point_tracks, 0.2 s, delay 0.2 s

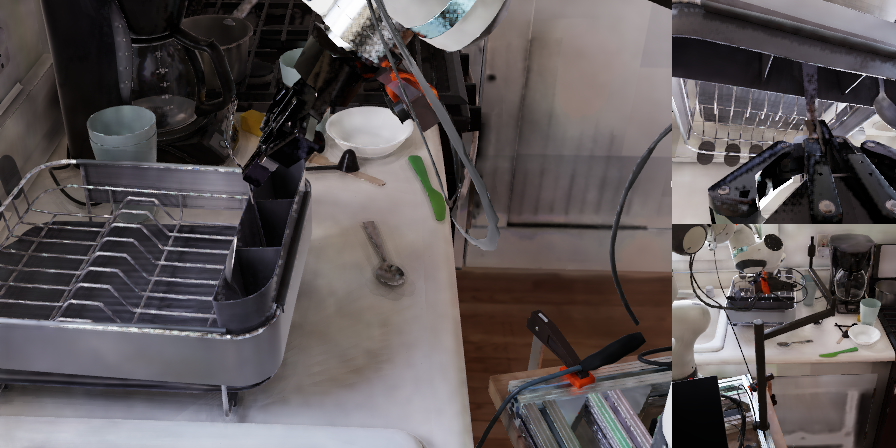R -83 -55 930, -59 74 32, 18 51 -84, 8. Camera 669, 0 -84 -55
0: (323.2, 79.9, 0.891)
1: (254.6, 165.5, 0.941)
2: (257.3, 177.6, 0.918)

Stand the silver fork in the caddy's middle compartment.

0: (326.0, 99.0, 0.900)
1: (258.3, 184.6, 0.947)
2: (260.5, 193.8, 0.930)
